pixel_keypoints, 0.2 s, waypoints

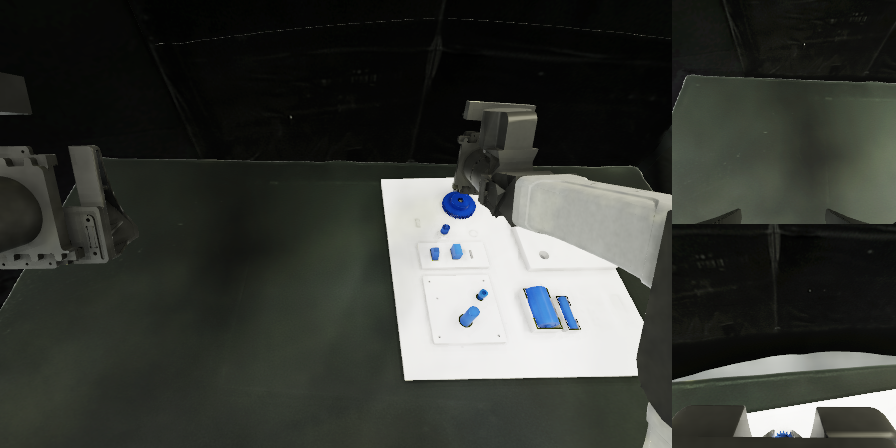R 246 -87 644, 14 -38 91, 99 11 -11, 12. L -260 11 365, 1 -25 97, 100 -2 -2, 73. Camera 539, -2 -56 -83

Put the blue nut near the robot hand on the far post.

R641472519620448520630449522 L151582501
